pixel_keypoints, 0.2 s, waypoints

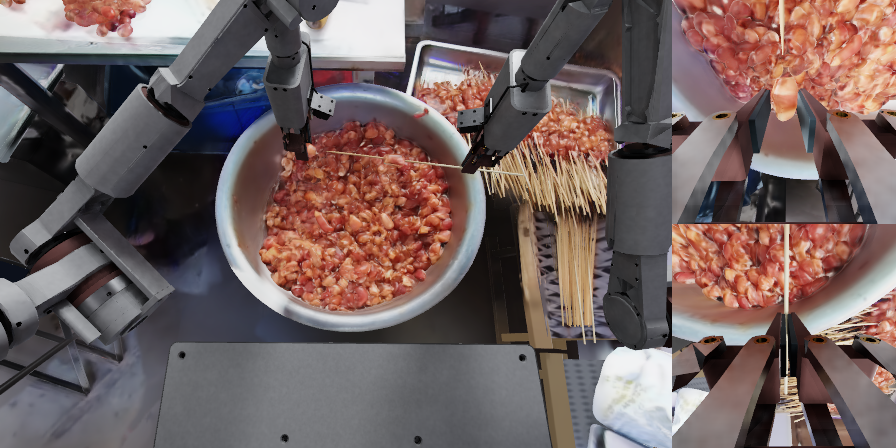R 220 -97 564, 2 34 94, 15 -93 33, 2. L -55 -132 586, 2 34 94, -15 93 -34, 24. Camera 953, -2 -35 -94

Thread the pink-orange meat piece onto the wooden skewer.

R666343500634418501634405499 L470315497474401499479372496
